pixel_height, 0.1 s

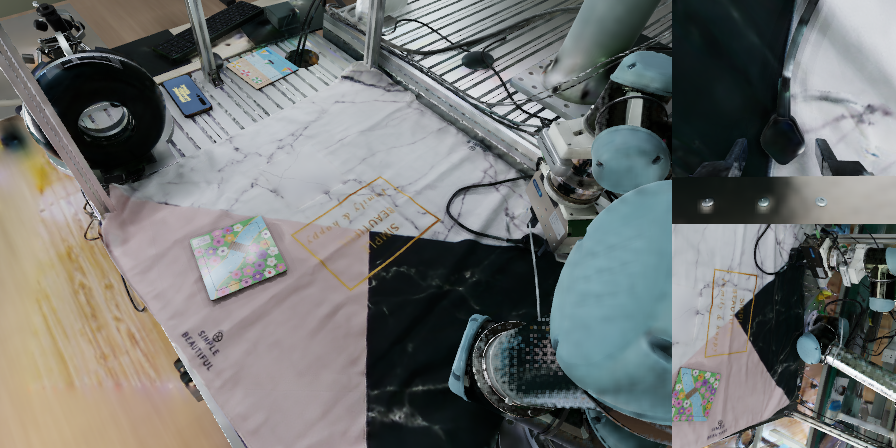R 414 670 479, 0 100 0, -5 0 100, 59. Camera 696, 2 80 60, 100 -3 0

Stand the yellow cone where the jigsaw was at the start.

R538237026500500500503
